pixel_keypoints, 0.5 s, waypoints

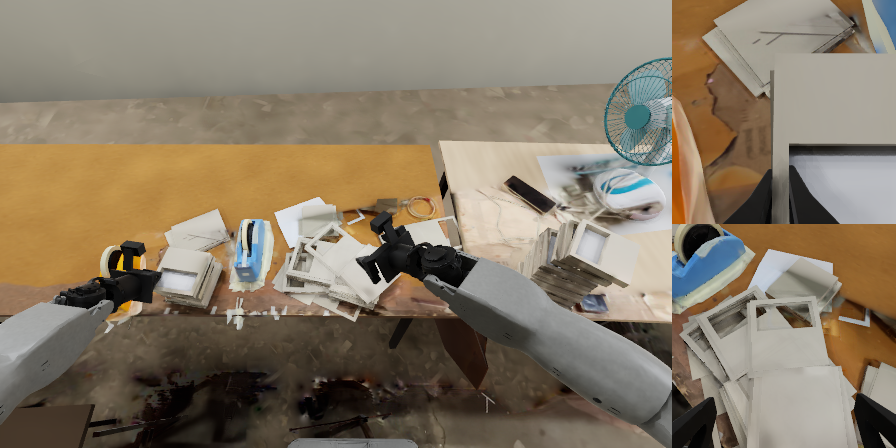R 86 61 780, -52 -10 85, 73 -56 38, 86. L -460 133 848, 11 -11 99, 99 13 -10, 9. Base. Head 0 56. Camera 887, 0 -56 -83

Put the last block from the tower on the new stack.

R572553500520560498552518502 L288603513327582512319580511 B500500500
